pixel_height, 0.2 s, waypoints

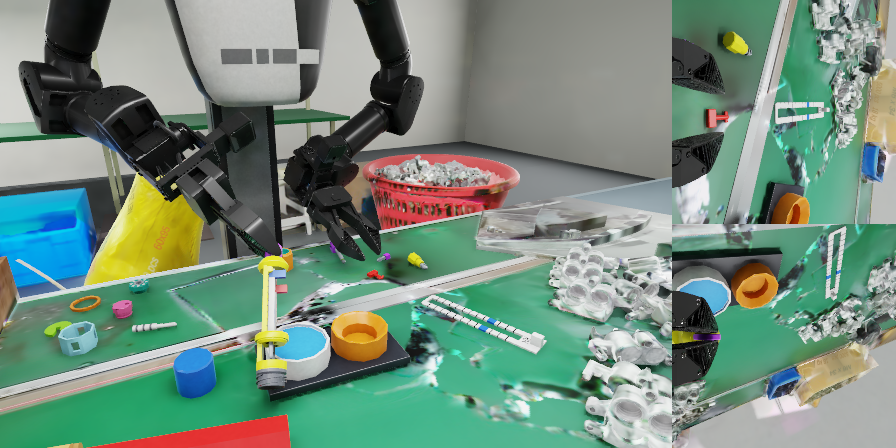R -85 218 494, 73 44 -52, 0 -77 -64, 6. L 59 326 722, 55 51 -66, -76 -2 -65, 38. Camera 366, -1 34 94, 100 2 0

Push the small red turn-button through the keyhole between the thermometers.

R274251148500500500494 L366253040501497500501
